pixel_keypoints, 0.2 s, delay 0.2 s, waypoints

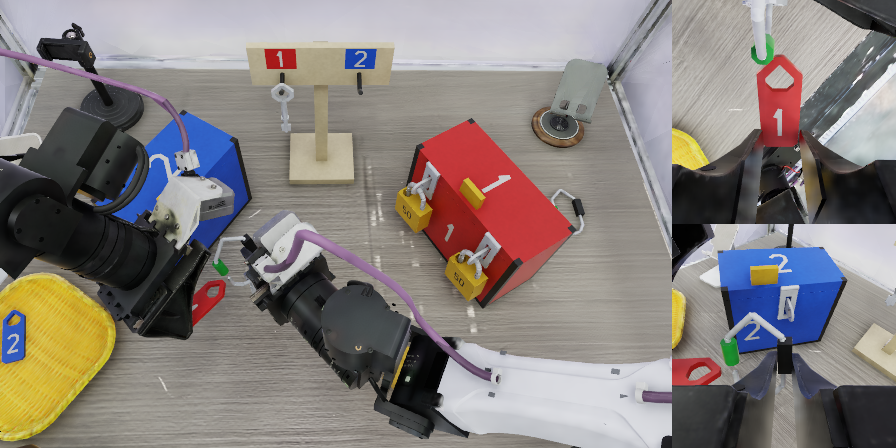R -93 30 573, -67 -63 39, 73 -63 25, 10. L -173 99 544, 44 39 81, 67 45 -59, 29. Camera 720, 2 -48 -88

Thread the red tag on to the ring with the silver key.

R483663487404562489418545485 L250588498347643516338628484
